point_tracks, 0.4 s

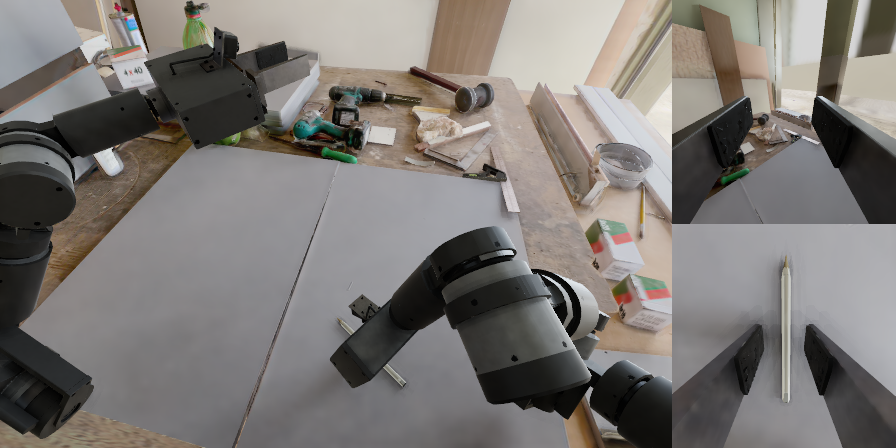R 50 183 486, -17 53 83, 73 -50 46, 35. L -62 -214 418, 83 -47 32, 56 60 -57, 50. Base. Head -5 45. Camera 526, -1 -68 -73
0: (394.2, 322.7, 0.386)
1: (356.5, 356.5, 0.473)
2: (381.2, 332.5, 0.498)
10: (200.1, 91.4, 0.380)
11: (301.5, 69.3, 0.398)
12: (276.1, 52.7, 0.438)
base: (0.000, 0.000, 0.000)
head: (-0.089, 0.786)

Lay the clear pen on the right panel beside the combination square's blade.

0: (393.8, 324.5, 0.389)
1: (356.8, 358.0, 0.476)
2: (380.7, 334.4, 0.501)
10: (200.0, 91.5, 0.380)
11: (301.4, 69.3, 0.398)
12: (276.1, 52.8, 0.438)
head: (-0.088, 0.784)
